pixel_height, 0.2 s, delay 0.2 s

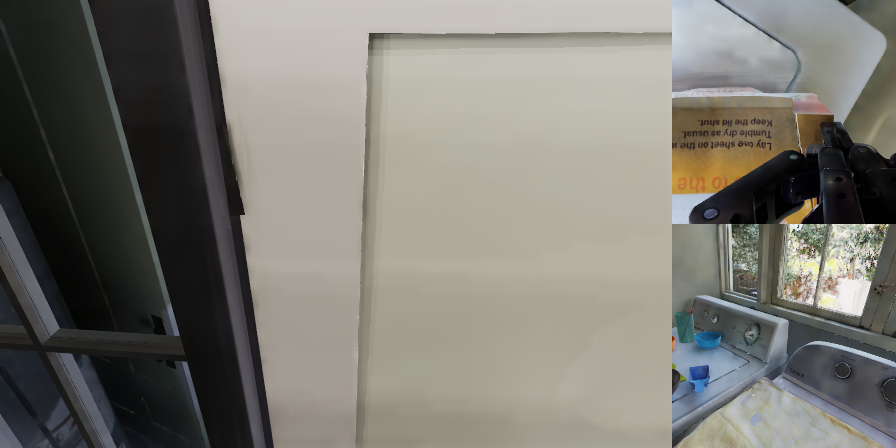R 809 851 1881, -29 96 4, -41 -16 90, 3. Camera 1011, 0 48 88, 100 0 0

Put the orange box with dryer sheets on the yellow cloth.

R490177298500494501497
